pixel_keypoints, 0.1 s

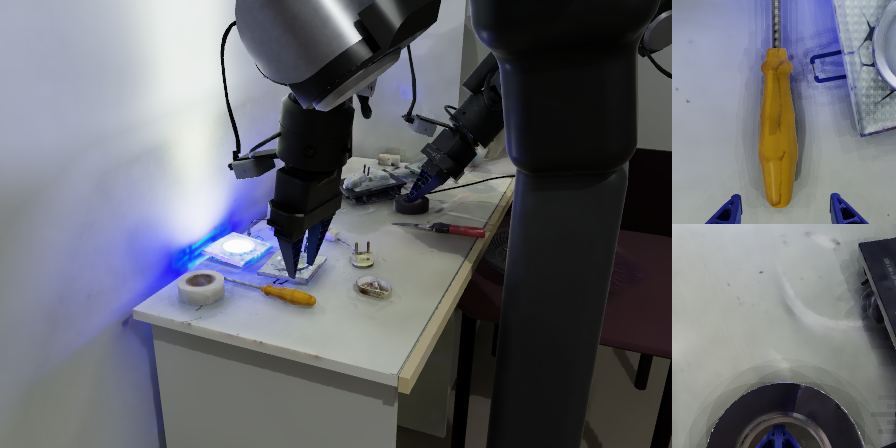R 137 -45 1218, -69 71 12, -23 -37 90, 0. L -48 55 870, -16 85 50, 52 -36 77, 41. Camera 444, 0 -92 -38

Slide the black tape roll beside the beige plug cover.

R605398497563470494559465493 L477444500478546502451575498
